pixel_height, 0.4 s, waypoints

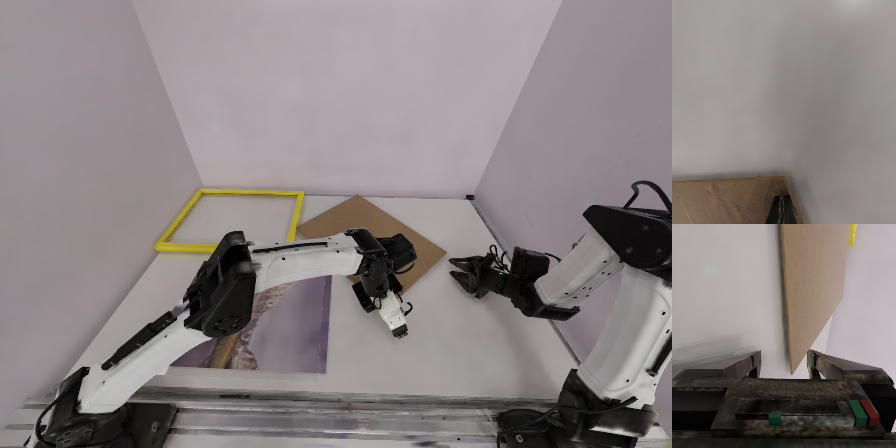R 354 564 463, -53 42 73, -24 -91 35, 39. L 126 573 351, 26 96 13, -90 29 -34, 0. Camera 590, 1 66 76, 100 -1 0

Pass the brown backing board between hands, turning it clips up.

R447261021497490500501 L377306002498500504500
